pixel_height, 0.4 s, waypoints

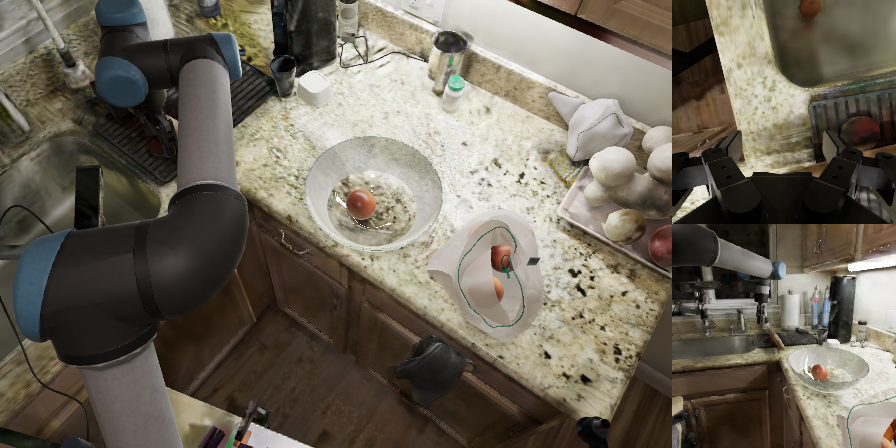R -365 831 697, -4 99 -12, -65 6 75, 72. Camera 1010, 0 86 51, 100 0 0

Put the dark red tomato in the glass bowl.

R258129168507517506500
